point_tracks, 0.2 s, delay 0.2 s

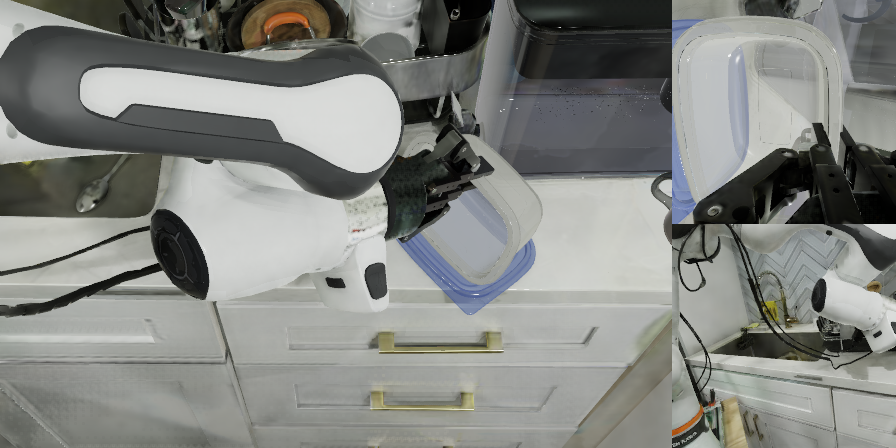R 136 -49 798, 72 -20 67, 39 -68 -62, 11. Camera 782, 0 -50 -87
0: (393.0, 194.9, 0.718)
1: (468.1, 185.1, 0.807)
2: (483.9, 162.0, 0.788)

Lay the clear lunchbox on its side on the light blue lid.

0: (385.6, 209.4, 0.724)
1: (463.5, 192.2, 0.810)
2: (473.5, 177.6, 0.797)
